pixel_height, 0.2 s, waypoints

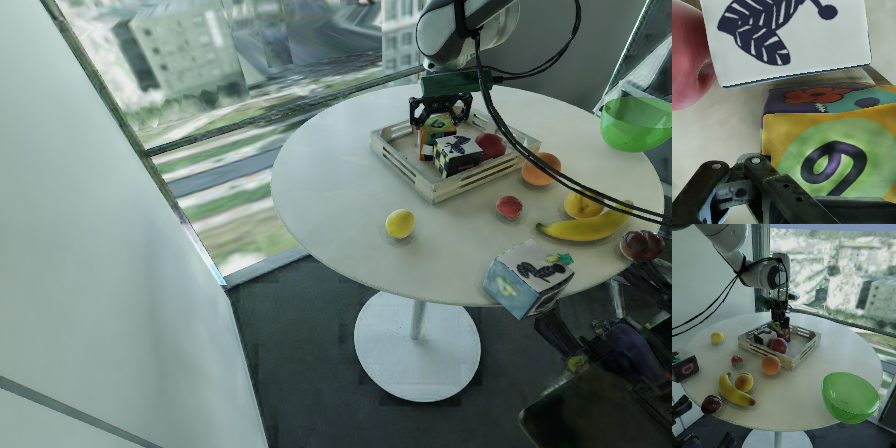R 203 440 737, 0 100 0, -100 0 4, 72. Camera 496, -8 70 71, 99 12 0

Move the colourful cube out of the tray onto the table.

R439119101499500500460
